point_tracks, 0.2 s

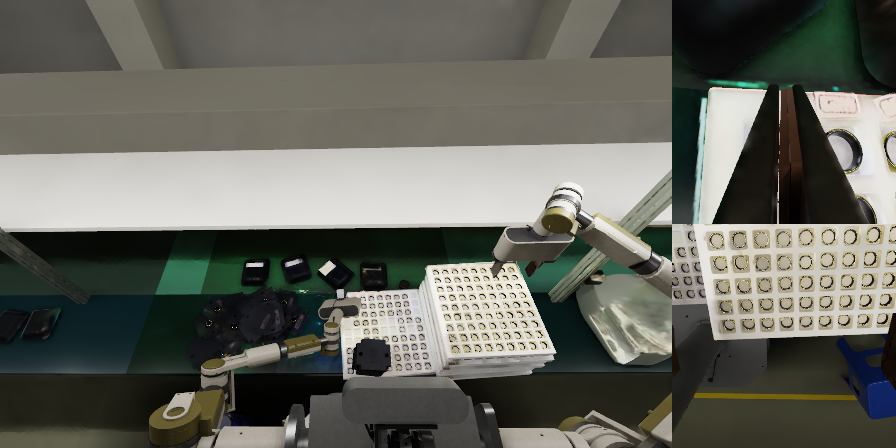R 470 126 917, 3 62 79, 100 -2 -2, 84. L 40 298 1416, 18 -14 97, 97 -14 -20, 0. Camera 1342, -3 -62 -79
0: (530.6, 245.6, 0.823)
1: (492.3, 271.4, 0.918)
2: (531.7, 270.6, 0.916)
10: (340.8, 307.2, 1.299)
11: (348.1, 296.1, 1.414)
12: (343.4, 296.6, 1.418)

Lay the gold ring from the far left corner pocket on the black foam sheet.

0: (530.3, 246.5, 0.824)
1: (492.1, 272.2, 0.919)
2: (531.4, 271.5, 0.917)
10: (340.2, 307.5, 1.302)
11: (348.0, 296.3, 1.416)
12: (343.3, 296.9, 1.421)
